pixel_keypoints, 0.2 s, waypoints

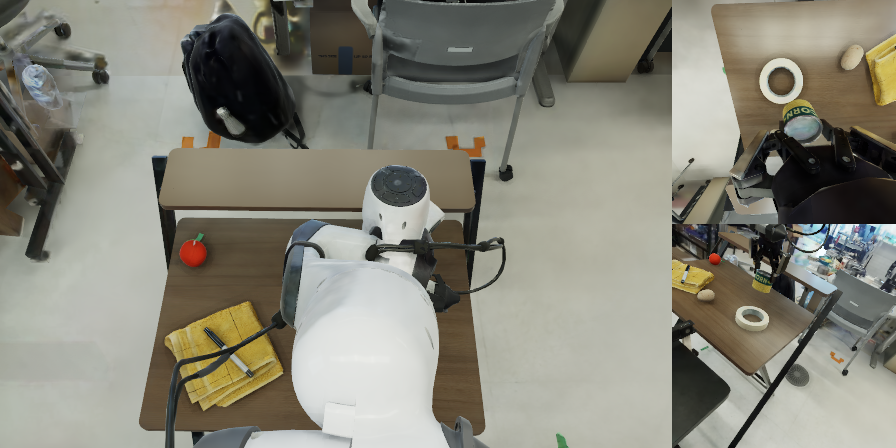R 87 106 974, 3 46 89, -100 0 3, 64. Camera 1034, -1 -51 -86

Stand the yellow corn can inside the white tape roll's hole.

R567585480574623482549623481
